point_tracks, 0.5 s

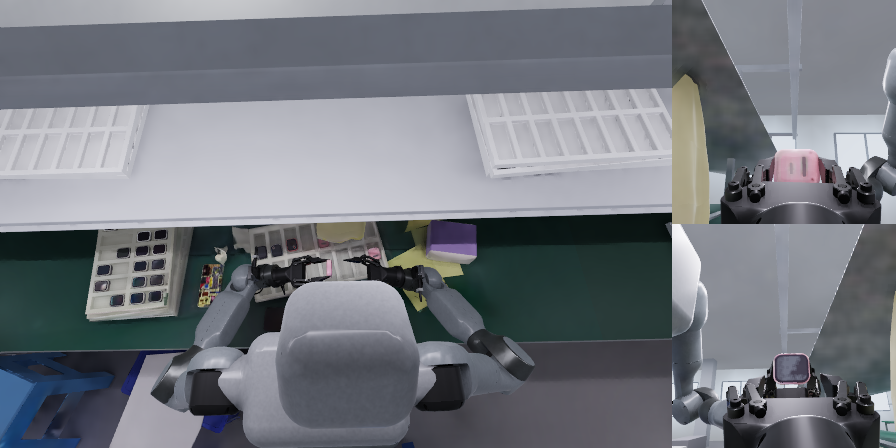R 33 142 1092, -90 -15 -41, -2 -92 38, 66. L -27 132 1065, 90 -19 -39, 3 92 -39, 50. Camera 1343, -2 -39 -92
0: (380.4, 274.5, 1.140)
1: (347.2, 284.9, 1.075)
2: (346.3, 257.2, 1.108)
10: (292.2, 274.0, 1.111)
11: (327.1, 280.1, 1.051)
12: (326.7, 257.2, 1.078)

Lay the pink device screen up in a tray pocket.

0: (380.4, 274.6, 1.141)
1: (347.2, 284.9, 1.075)
2: (346.3, 257.3, 1.108)
10: (293.9, 274.0, 1.108)
11: (328.3, 278.0, 1.046)
12: (327.9, 258.7, 1.069)
